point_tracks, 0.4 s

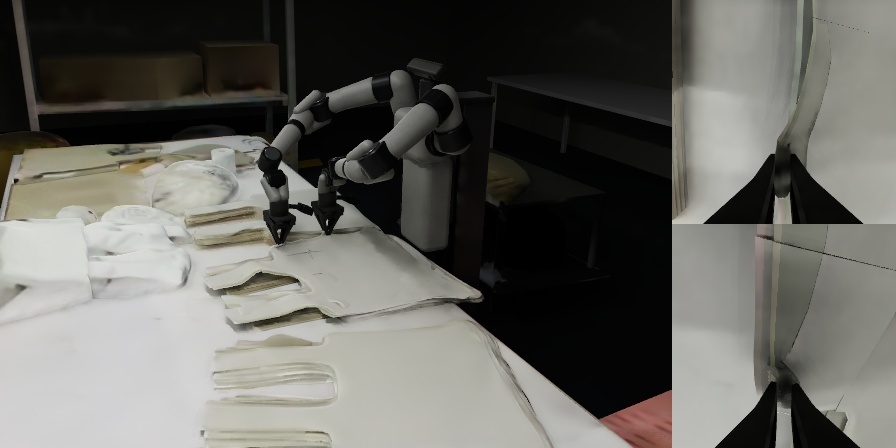R -170 54 2051, -1 94 34, 51 30 -81, 8. L -27 24 2136, 0 94 35, 51 31 -80, 9. Camera 820, 0 -94 -34
0: (279.0, 204.1, 2.010)
1: (277.7, 240.3, 2.063)
2: (281.9, 243.4, 2.040)
10: (327.4, 195.3, 2.093)
11: (329.7, 233.0, 2.124)
12: (325.1, 230.2, 2.147)

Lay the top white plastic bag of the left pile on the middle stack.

0: (281.3, 205.9, 2.018)
1: (280.3, 242.3, 2.068)
2: (283.3, 244.4, 2.052)
10: (329.3, 197.8, 2.098)
11: (331.0, 235.0, 2.132)
12: (327.7, 233.0, 2.148)
